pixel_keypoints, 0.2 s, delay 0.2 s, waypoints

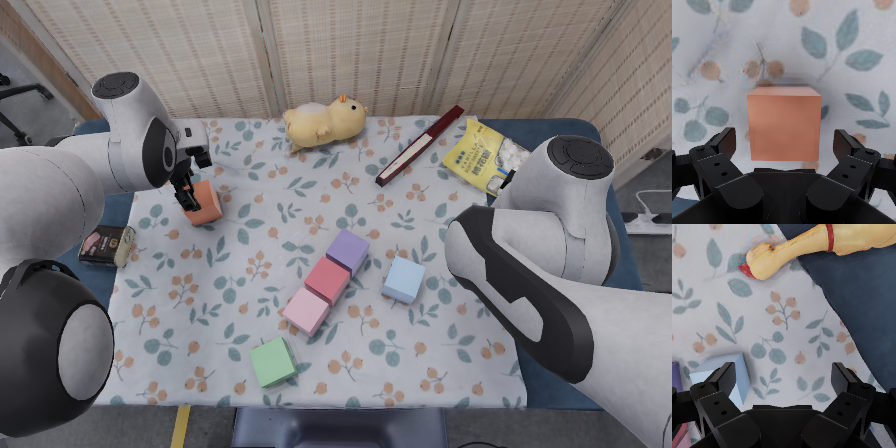R 277 58 731, 3 41 91, 83 50 -25, 85. L -323 -75 887, 2 41 91, 32 86 -39, 85. Camera 873, -2 -40 -91

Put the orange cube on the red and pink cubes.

R756527451690541459747587458 L336407502362479502353421502
